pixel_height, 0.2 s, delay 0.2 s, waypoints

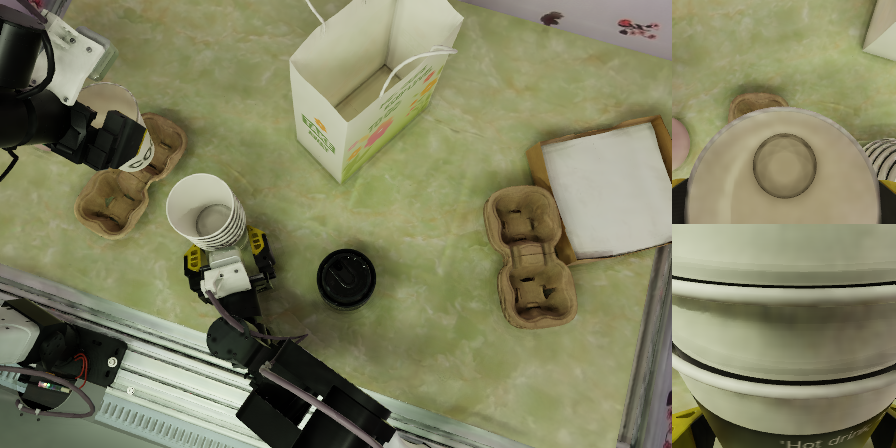R -175 832 179, -27 12 95, 96 -1 28, 72. L -283 610 283, 24 87 43, 87 1 -50, 87. Camera 888, -1 97 24, 100 1 0

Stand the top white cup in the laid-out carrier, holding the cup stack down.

R225239056500501500498 L108122213505490497498
